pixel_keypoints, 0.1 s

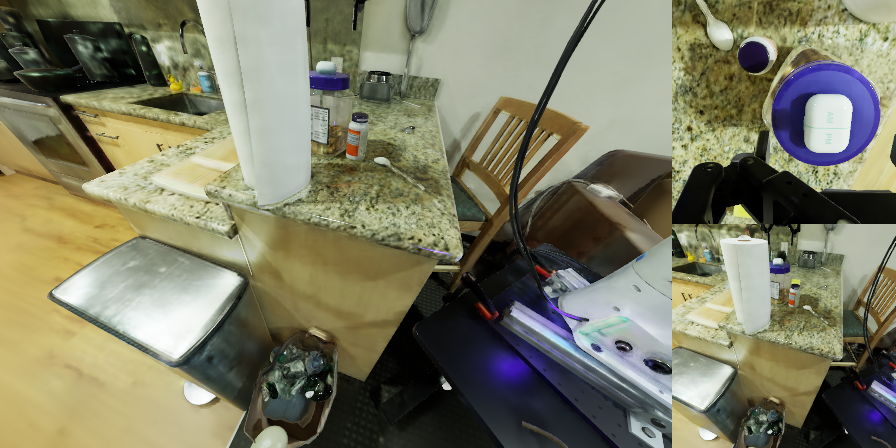R -9 -397 433, -5 76 65, -100 -3 -4, 87. Camera 240, 6 -75 -66

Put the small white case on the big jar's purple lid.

R499100489520206493471200493
